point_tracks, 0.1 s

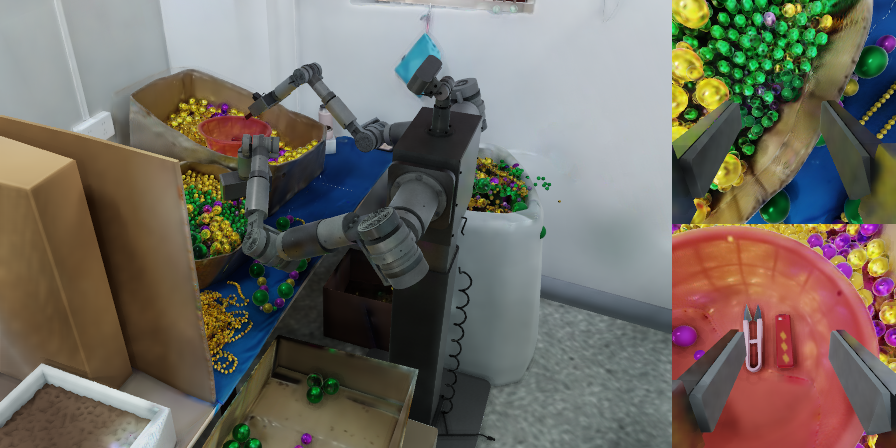R -317 -415 2353, -65 32 69, 51 -48 71, 44. L -288 -63 1984, -13 53 84, 94 -21 27, 42. Camera 1258, 0 -83 -56
0: (270.6, 99.9, 2.270)
1: (247.0, 117.4, 2.330)
2: (257.3, 111.3, 2.376)
10: (245.9, 182.2, 1.883)
11: (255.2, 202.4, 1.992)
12: (236.2, 206.3, 1.975)

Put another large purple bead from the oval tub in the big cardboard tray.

0: (270.6, 99.8, 2.271)
1: (247.1, 117.3, 2.331)
2: (257.3, 111.3, 2.376)
10: (244.6, 174.8, 1.920)
11: (252.5, 192.1, 2.034)
12: (234.0, 194.4, 2.019)
